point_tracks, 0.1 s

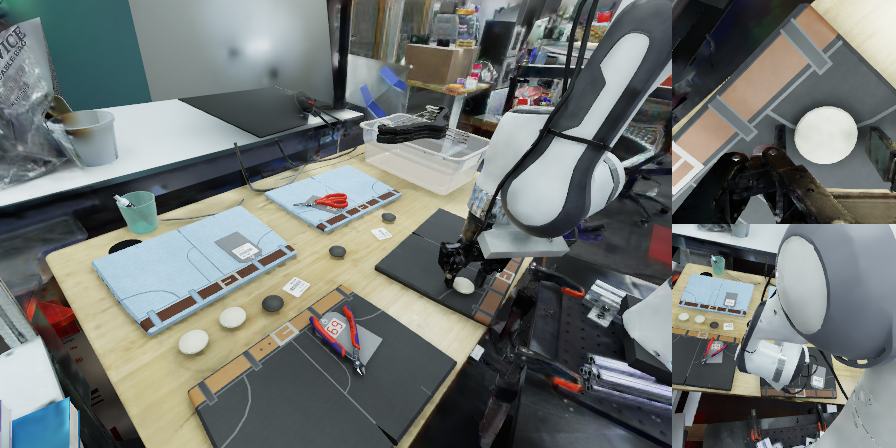R 259 118 660, -7 82 56, -99 0 -13, 60. Camera 481, 7 -83 -56
0: (483.0, 234.7, 0.593)
1: (482.0, 281.7, 0.666)
2: (444.8, 282.7, 0.655)

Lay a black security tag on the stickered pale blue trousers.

0: (483.7, 233.7, 0.590)
1: (482.6, 281.1, 0.663)
2: (445.6, 282.1, 0.652)
